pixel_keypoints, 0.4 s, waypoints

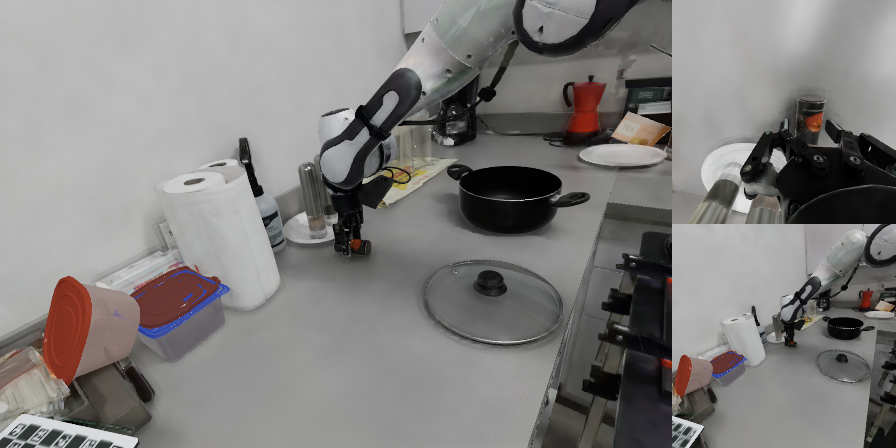R 43 59 910, 14 88 45, -42 46 -78, 66. Camera 483, -14 -88 -45

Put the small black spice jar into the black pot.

R510471498518530474515537525
